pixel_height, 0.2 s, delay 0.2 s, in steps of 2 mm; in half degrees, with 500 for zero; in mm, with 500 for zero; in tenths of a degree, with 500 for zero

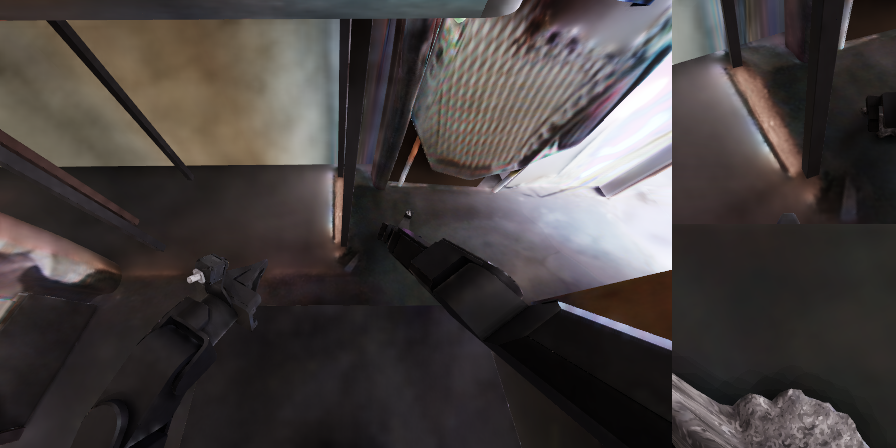R 244 750 374, 23 86 45, 90 -2 -44, 99. L -132 373 128, 42 37 83, 89 0 -45, 0. Base. Camera 770, 0 86 50, 100 0 0

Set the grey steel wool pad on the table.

R396236013502500501501 L263266199500500500500 B500500500
